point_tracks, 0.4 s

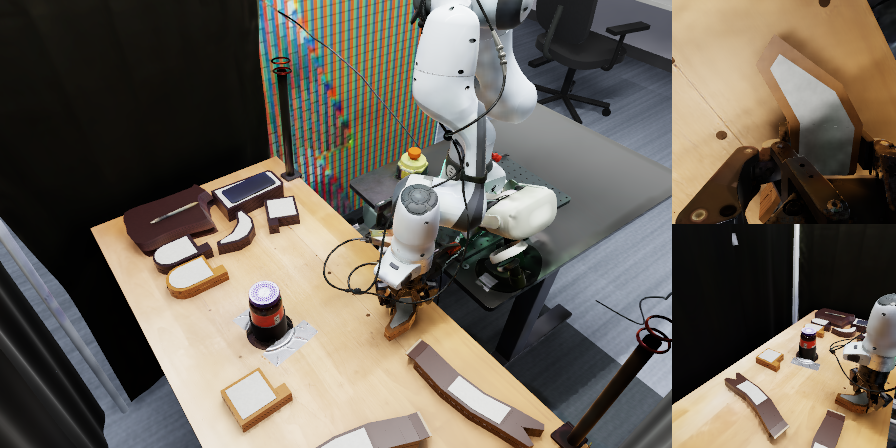R 156 199 1147, 1 72 69, 100 -2 1, 52. Camera 940, 0 -73 -68
0: (408.1, 276.3, 1.064)
1: (387.7, 310.3, 1.147)
2: (418.6, 309.6, 1.148)

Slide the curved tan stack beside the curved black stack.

0: (406.1, 274.5, 1.065)
1: (394.6, 308.6, 1.147)
2: (408.2, 308.3, 1.148)
